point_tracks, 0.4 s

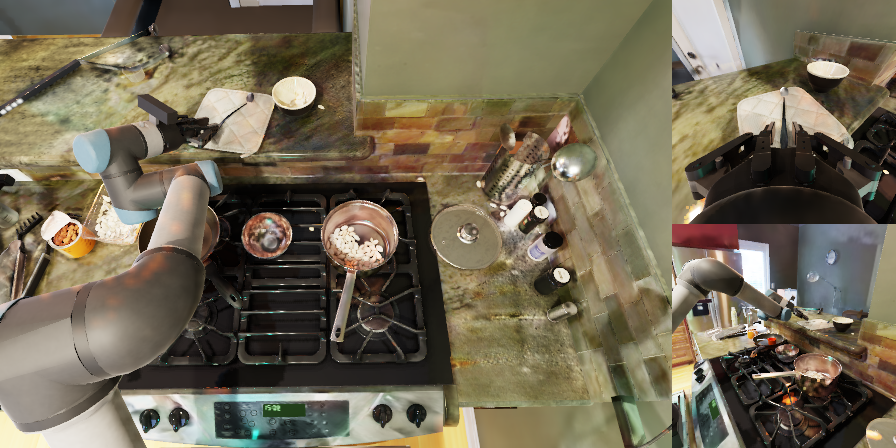R -323 -248 914, 50 -39 77, 82 51 -27, 28. Camera 915, 0 -46 -89
0: (166.2, 134.8, 0.821)
1: (200.4, 121.0, 0.920)
2: (214.2, 129.3, 0.907)

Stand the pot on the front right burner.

0: (162.2, 135.7, 0.742)
1: (199.6, 124.4, 0.846)
2: (214.3, 134.6, 0.835)
